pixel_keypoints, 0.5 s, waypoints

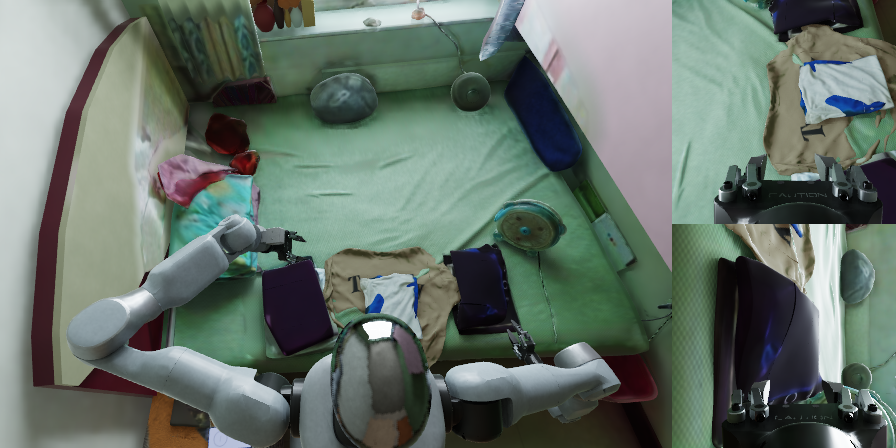R 660 388 1313, -16 -61 78, -6 -78 -62, 59. L -104 85 1144, 52 19 83, 2 97 -24, 54. Camera 1462, -2 -49 -87

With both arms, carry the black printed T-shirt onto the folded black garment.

R701698425677666437683641433 L445530500469557499468520501
